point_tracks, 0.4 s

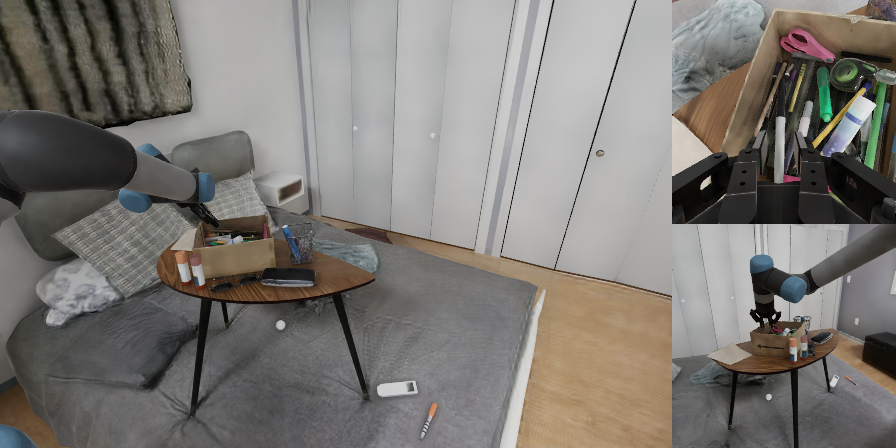R -396 -8 1120, 43 62 65, 51 44 -75, 25. Camera 572, -2 -91 -41
0: (187.2, 196.6, 1.042)
1: (211.9, 218.6, 1.137)
2: (215.3, 224.6, 1.104)

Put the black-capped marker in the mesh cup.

0: (187.6, 198.4, 1.045)
1: (212.2, 220.3, 1.140)
2: (215.5, 226.4, 1.106)
